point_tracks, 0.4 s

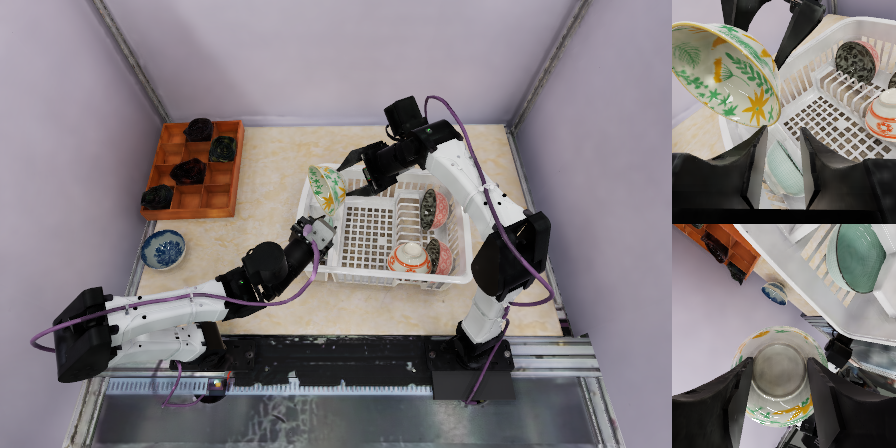R 23 -99 835, -64 22 73, 40 91 8, 52. L -18 -1 806, 61 -69 39, 76 65 -4, 30. Camera 947, -3 -48 -87
0: (385.5, 162.5, 0.747)
1: (340.0, 165.7, 0.832)
2: (352.5, 195.1, 0.838)
10: (291.5, 263.5, 0.759)
11: (336.4, 231.1, 0.805)
12: (319.0, 216.1, 0.807)

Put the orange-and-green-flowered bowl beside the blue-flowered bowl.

0: (385.6, 162.4, 0.747)
1: (343.5, 173.8, 0.834)
2: (349.0, 186.6, 0.836)
10: (299.2, 253.4, 0.763)
11: (343.9, 220.4, 0.803)
12: (326.1, 205.6, 0.806)
